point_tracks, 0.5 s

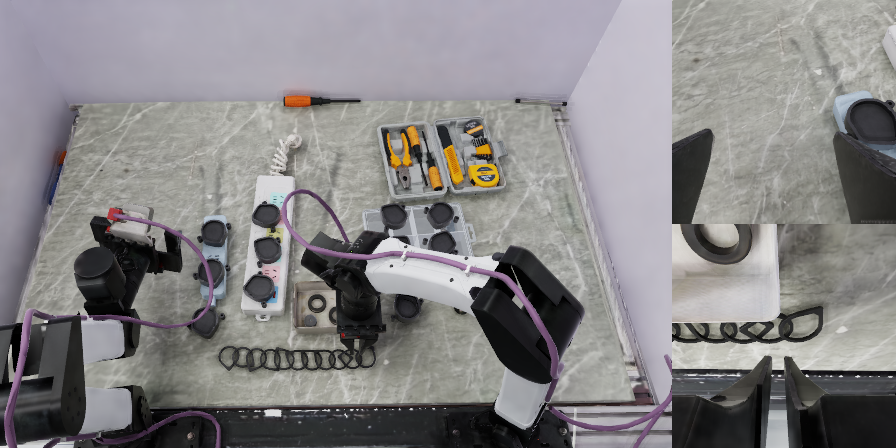R 36 210 954, -2 53 85, 100 -1 3, 10. L -333 10 1000, 12 -75 65, 98 18 3, 88. Camera 976, 1 -51 -86
0: (360.6, 318.1, 0.853)
1: (347.8, 345.0, 0.954)
2: (365.1, 344.7, 0.955)
10: (129.7, 284.0, 0.922)
11: (182.8, 235.0, 1.001)
12: (123.7, 224.4, 0.998)

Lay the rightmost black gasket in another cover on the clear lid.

0: (360.3, 323.5, 0.862)
1: (349.0, 348.1, 0.965)
2: (365.6, 347.9, 0.965)
